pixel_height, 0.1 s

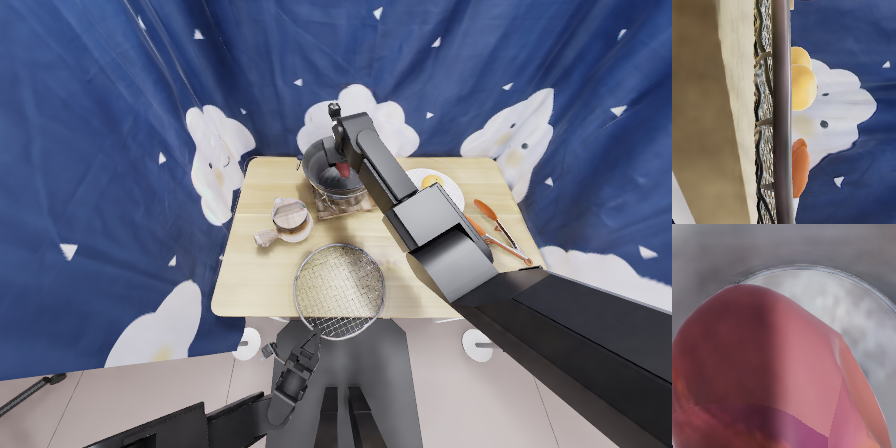R 9 448 456, -16 89 43, 94 0 35, 53. L -51 622 15, 45 0 90, 0 -100 -1, 33. Base. Camera 638, 0 88 48, 100 0 0

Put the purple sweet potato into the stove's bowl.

R342164161494502497494 L317333015500500500501 B500500500
